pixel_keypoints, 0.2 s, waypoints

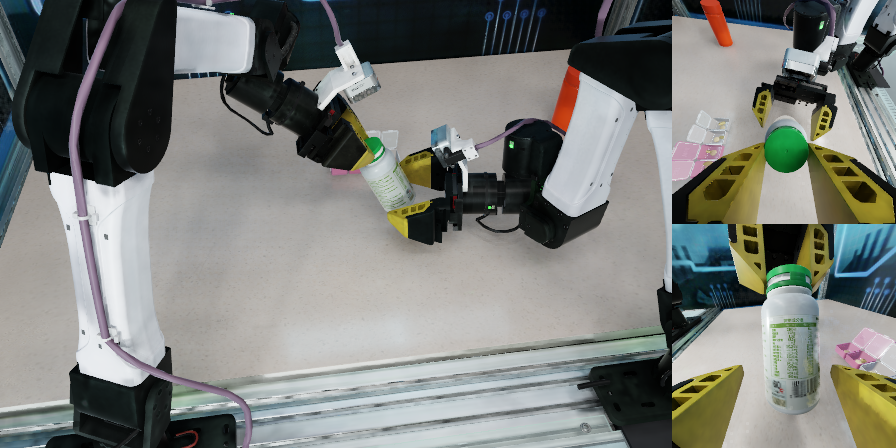R 86 -41 827, -99 0 17, 13 -68 72, 88. L 36 -99 782, 80 42 43, 11 61 -79, 40. Camera 620, -1 -71 -70

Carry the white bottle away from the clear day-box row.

R680442480590485477591407482 L449303481527386490523360476
